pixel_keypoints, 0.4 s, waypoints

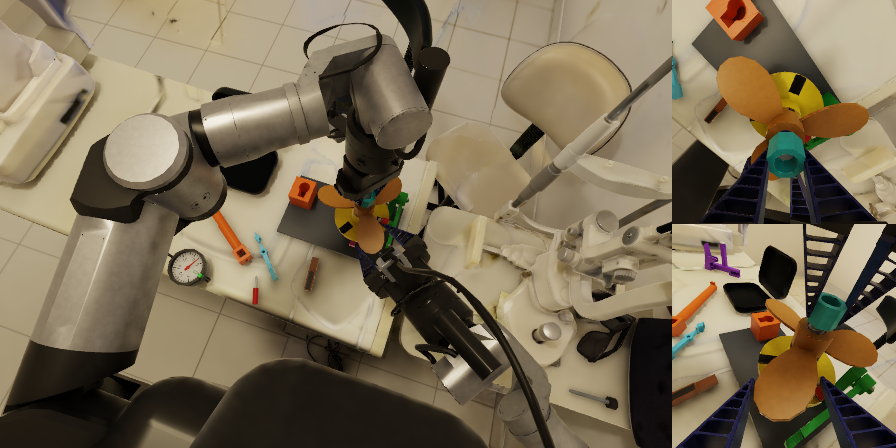R 73 29 680, -52 -62 58, 75 -66 -3, 67. L 59 -52 655, -2 34 94, 84 -50 20, 33. Camera 786, 0 -33 -94

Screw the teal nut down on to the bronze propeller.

R575586500520542500553500500 L538415503536462494526458512
